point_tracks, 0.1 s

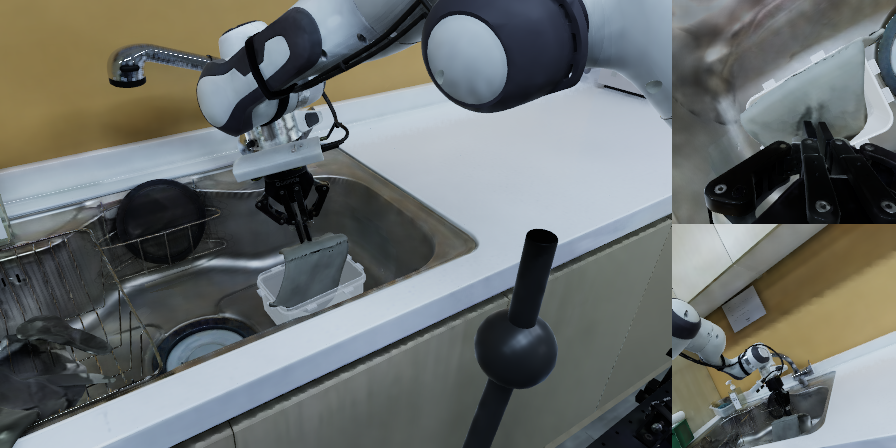R -54 18 911, 25 89 38, -97 24 9, 8. Camera 759, 0 -85 -53
0: (284.8, 170.0, 0.866)
1: (312.6, 232.4, 0.910)
2: (297.1, 236.2, 0.912)

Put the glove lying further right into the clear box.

0: (289.0, 191.6, 0.883)
1: (313.1, 252.3, 0.928)
2: (302.0, 254.8, 0.930)
